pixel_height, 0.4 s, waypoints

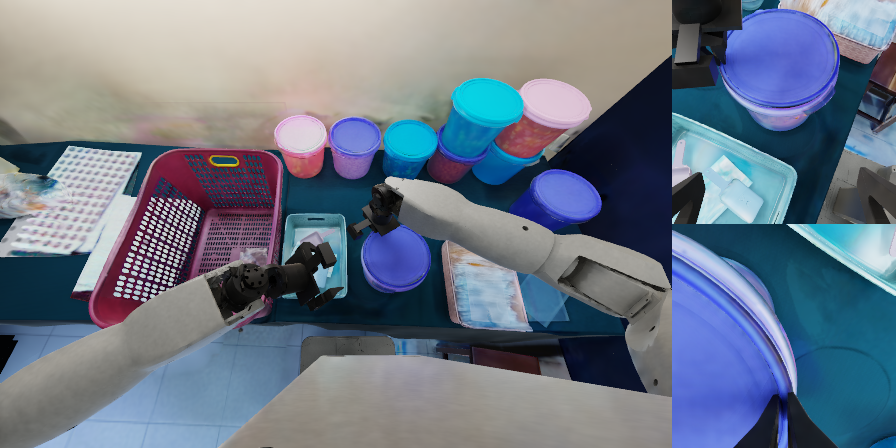R 126 691 322, 0 100 1, -51 -1 86, 5. L -16 551 148, 68 67 30, 41 -1 -91, 90. Base. Head 0 63. Camera 893, 0 90 44, 100 0 0

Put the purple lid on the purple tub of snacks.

R376230203501501501515 L330272342499500500501
